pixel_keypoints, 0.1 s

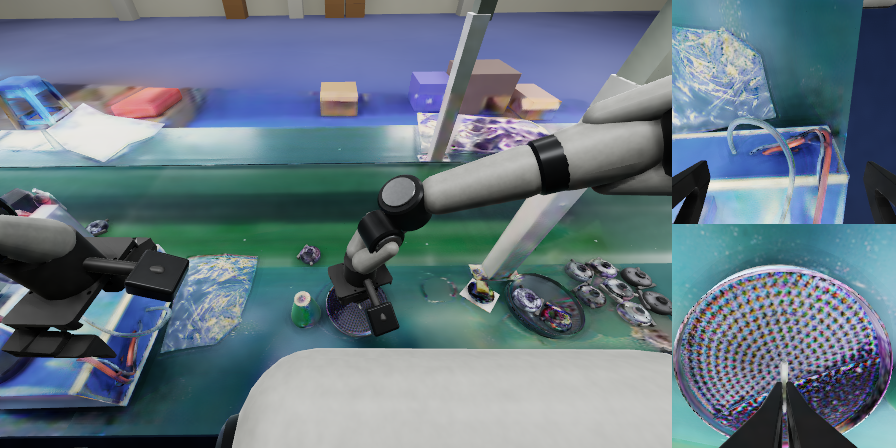R 44 150 525, 1 69 72, -94 25 -22, 2. L -263 114 327, 2 70 72, -2 72 -70, 89. Base. Camera 528, -1 -69 -72

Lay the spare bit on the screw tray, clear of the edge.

R524560507525609504517613507 L218549500 B500500500
